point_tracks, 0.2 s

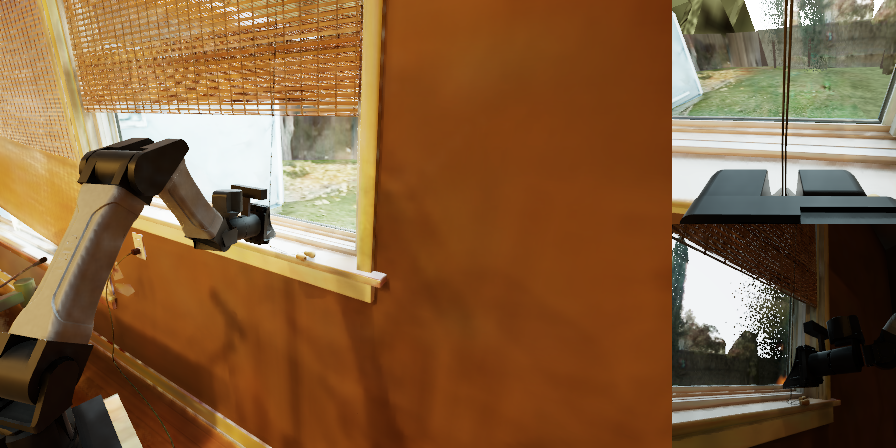R -179 31 945, 42 -15 89, 90 18 -39, 2. Camera 398, 0 -95 -32
0: (243.5, 244.0, 0.838)
1: (268.8, 234.4, 0.950)
2: (275.3, 235.9, 0.941)

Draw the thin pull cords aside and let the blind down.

0: (233.6, 238.1, 0.848)
1: (257.4, 227.3, 0.961)
2: (263.5, 228.9, 0.955)
